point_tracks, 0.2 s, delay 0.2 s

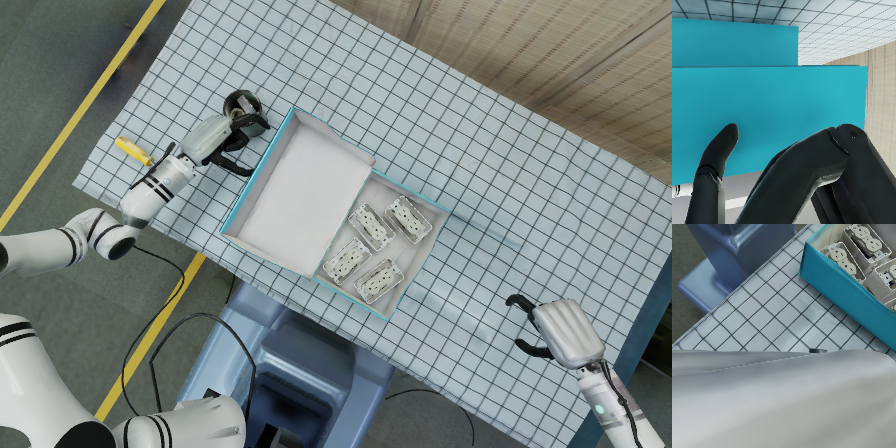R 340 188 702, -56 19 81, -23 -97 7, 64, tips -23 85 127, -37 136 142, -31 78 85, -43 79 67, -60 77 59. L -155 -147 747, 94 22 27, 22 -97 1, 84, tips 14 78 136, 27 148 147, 30 81 88, 41 81 70, 55 84 57. Camera 905, 0 -6 -100
0: (585.8, 326.0, 0.605)
1: (521.7, 345.8, 0.699)
2: (510.1, 301.9, 0.705)
3: (-0.023, 0.085, 0.127)
4: (-0.037, 0.136, 0.142)
5: (-0.031, 0.078, 0.085)
6: (-0.043, 0.079, 0.067)
7: (-0.060, 0.077, 0.059)
10: (197.1, 134.0, 0.715)
11: (265.0, 125.9, 0.748)
12: (253.2, 176.0, 0.746)
13: (0.014, 0.078, 0.136)
14: (0.027, 0.148, 0.147)
15: (0.030, 0.081, 0.088)
16: (0.041, 0.081, 0.070)
17: (0.055, 0.084, 0.057)

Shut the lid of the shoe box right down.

0: (585.7, 326.1, 0.605)
1: (522.1, 347.5, 0.699)
2: (509.7, 300.3, 0.705)
10: (213.0, 127.6, 0.618)
11: (291.7, 124.8, 0.652)
12: (270.7, 183.7, 0.656)
13: (0.014, 0.079, 0.135)
14: (0.027, 0.147, 0.147)
